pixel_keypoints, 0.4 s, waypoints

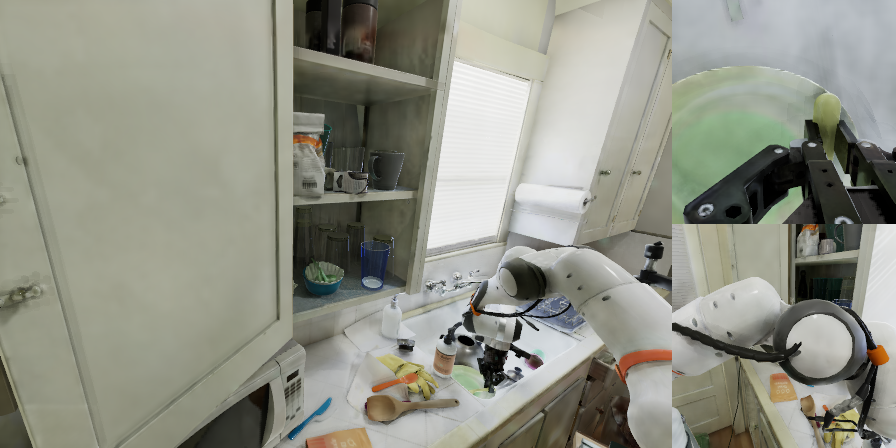R 588 629 1025, -14 99 5, 23 8 -97, 17. Camera 943, 5 -96 -26

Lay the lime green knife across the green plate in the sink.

R656696507648738500653743516
